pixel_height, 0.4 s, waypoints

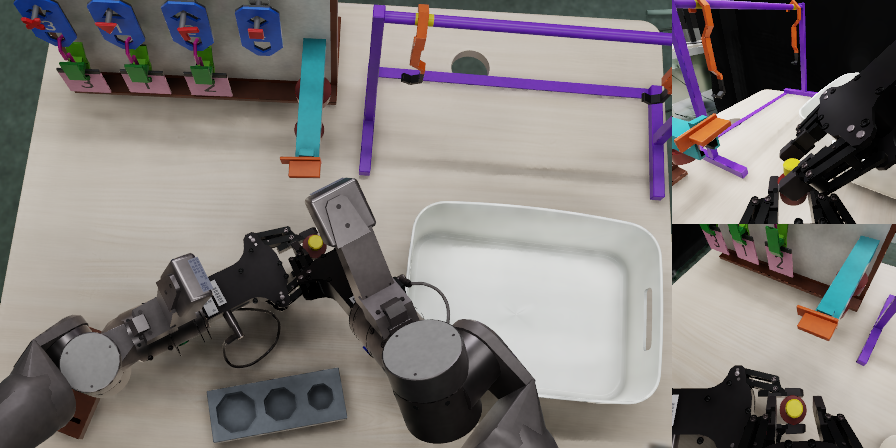R -20 862 233, -40 67 63, 88 8 47, 34. L -25 888 235, 88 7 47, 47 5 -88, 26. Camera 975, 0 96 28, 100 0 0

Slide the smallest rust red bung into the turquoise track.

R331258135500500500501 L314249087500500500489
